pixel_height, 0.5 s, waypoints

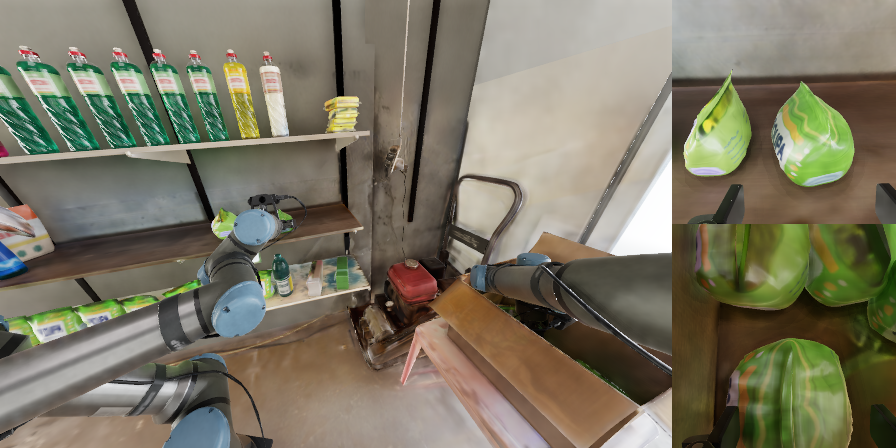R 621 691 399, 10 96 -27, -94 0 -35, 87. L -240 293 624, -18 41 90, 98 0 20, 87. Camera 761, -3 43 90, 100 7 0

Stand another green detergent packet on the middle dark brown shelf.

R526349055496499511501 L276226467500500500501
